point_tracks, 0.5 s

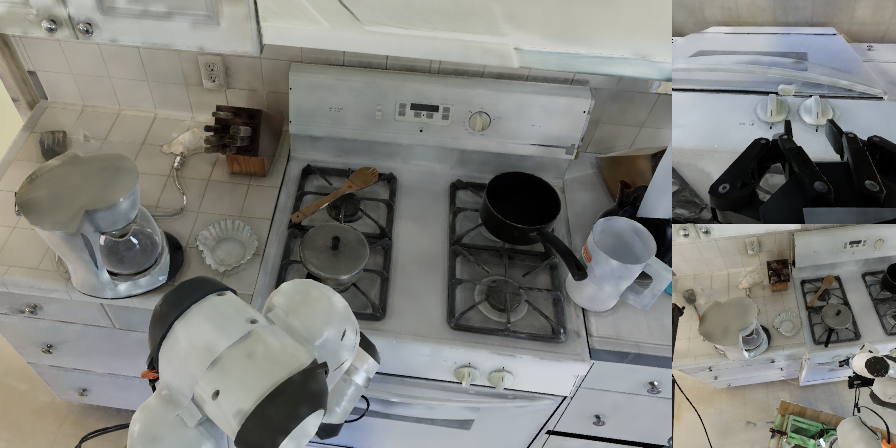R -16 284 1273, 14 34 93, -98 -5 17, 43. Camera 1201, 1 -61 -79
0: (319.0, 348.5, 1.161)
1: (342.9, 358.0, 1.268)
2: (313.9, 355.5, 1.278)

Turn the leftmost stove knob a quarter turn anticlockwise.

0: (315.3, 357.5, 1.149)
1: (334.0, 363.7, 1.262)
2: (304.5, 359.8, 1.266)
